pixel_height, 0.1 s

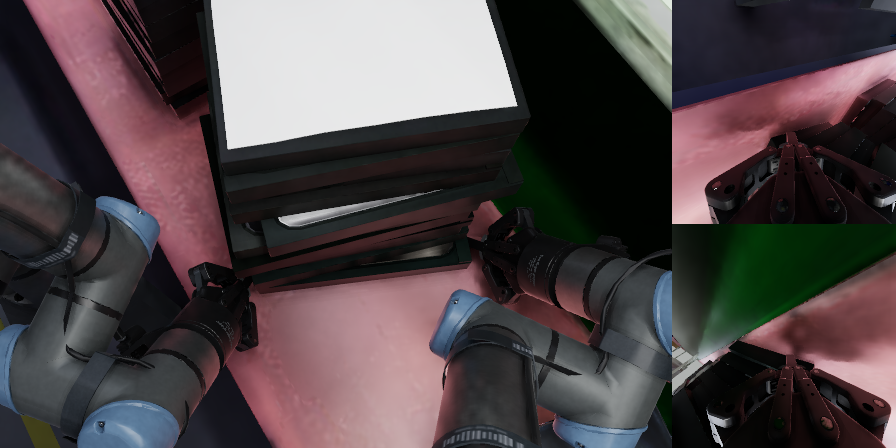R 188 804 246, -46 75 48, -12 48 -87, 0. L -124 799 195, 22 72 66, -47 -52 71, 0. Camera 831, 0 95 32, 100 0 0

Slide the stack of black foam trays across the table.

R479247030500496501500 L250291034495498498501
